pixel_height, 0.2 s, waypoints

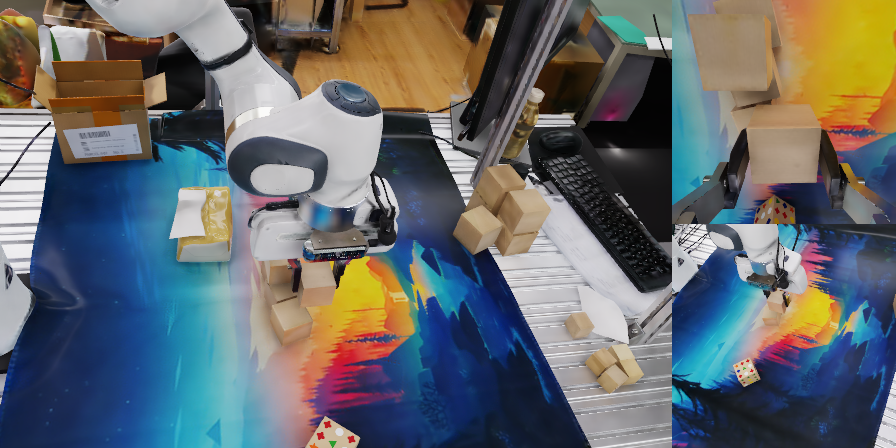R 66 674 526, -1 100 -2, 97 1 23, 50. Camera 778, 10 72 69, 99 -14 0

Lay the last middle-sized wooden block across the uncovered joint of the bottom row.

R292283096503500499459
